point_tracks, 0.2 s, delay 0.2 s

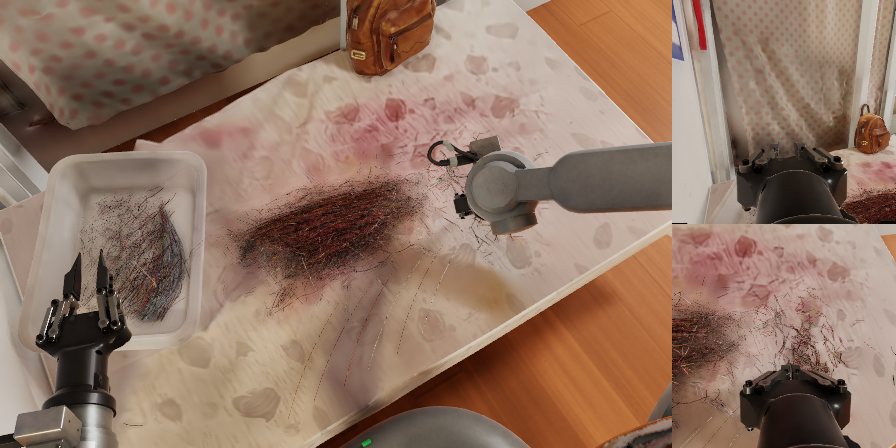R 252 -35 1019, 12 4 99, 97 -24 -10, 1. L -291 42 668, -20 -79 59, 98 -18 9, 24. Camera 934, 0 -44 -90
0: (484.5, 199.5, 0.900)
1: (469.1, 206.3, 1.020)
2: (480.6, 203.4, 1.018)
10: (83.7, 352.8, 0.597)
11: (109.2, 256.4, 0.670)
12: (71.5, 263.2, 0.666)

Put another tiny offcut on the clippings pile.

0: (487.5, 201.7, 0.915)
1: (472.7, 208.3, 1.035)
2: (483.5, 205.6, 1.033)
10: (83.8, 352.8, 0.597)
11: (109.4, 256.4, 0.670)
12: (71.6, 263.2, 0.666)
